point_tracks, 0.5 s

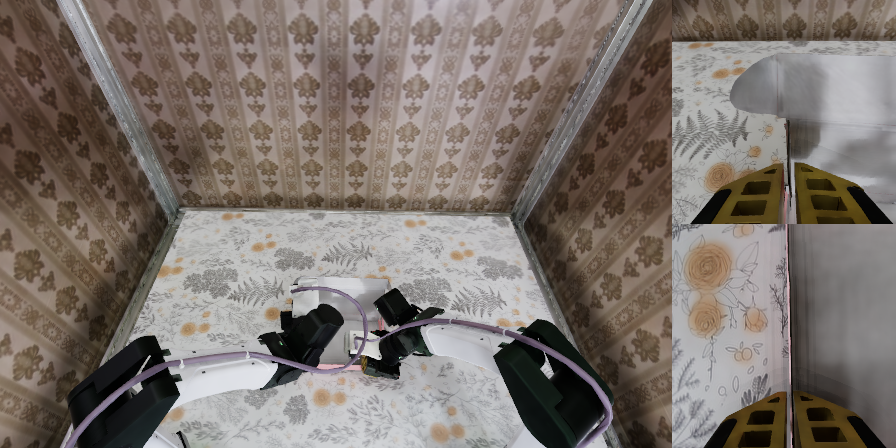R 70 334 820, -51 61 61, 3 -69 72, 1. L -71 182 820, -7 -37 93, 100 -4 6, 2. Camera 856, 0 -67 -74
0: (397.3, 346.0, 0.746)
1: (366.2, 370.8, 0.812)
2: (365.9, 361.9, 0.827)
10: (304.9, 335.4, 0.708)
11: (310.4, 301.3, 0.820)
12: (301.2, 301.8, 0.819)

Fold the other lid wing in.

0: (397.7, 346.5, 0.746)
1: (366.9, 371.4, 0.812)
2: (366.5, 363.0, 0.826)
10: (303.0, 334.5, 0.706)
11: (309.0, 302.1, 0.820)
12: (300.5, 302.4, 0.819)
